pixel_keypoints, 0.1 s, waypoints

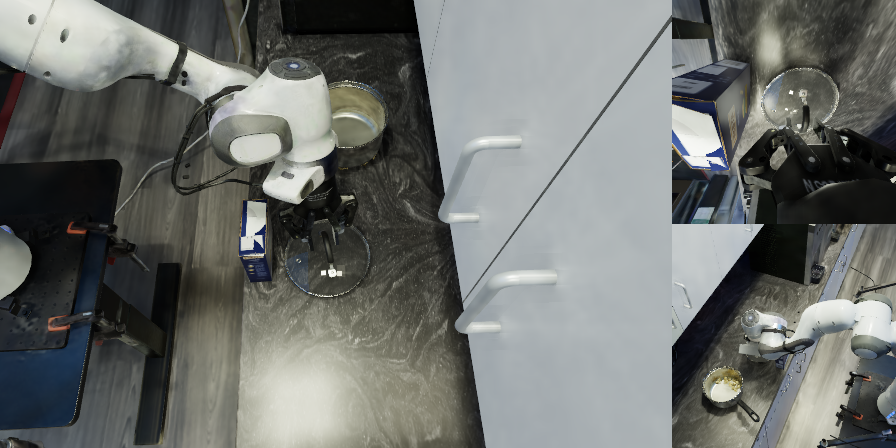R -23 31 895, 9 70 71, 97 -23 10, 44. Camera 880, 0 -46 -89

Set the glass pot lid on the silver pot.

R484457503474534503507522503
